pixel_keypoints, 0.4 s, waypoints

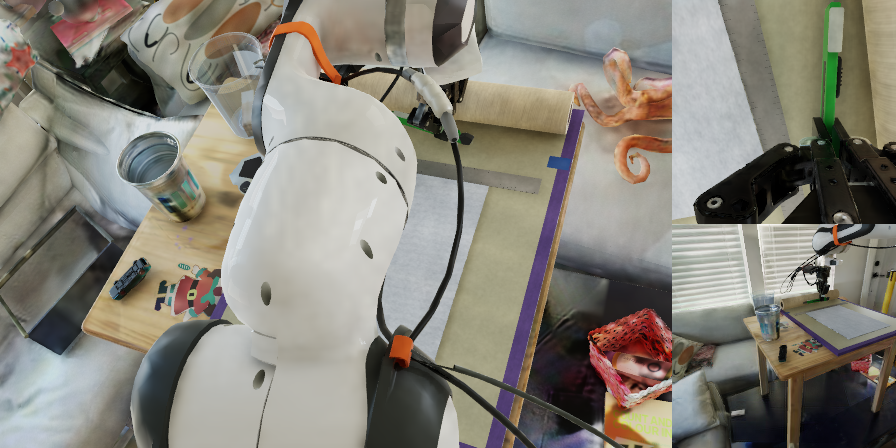R 150 -132 863, 20 53 82, 55 -75 35, 7. Camera 724, -22 -52 -82

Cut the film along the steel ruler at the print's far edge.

R594284514597381516605366512
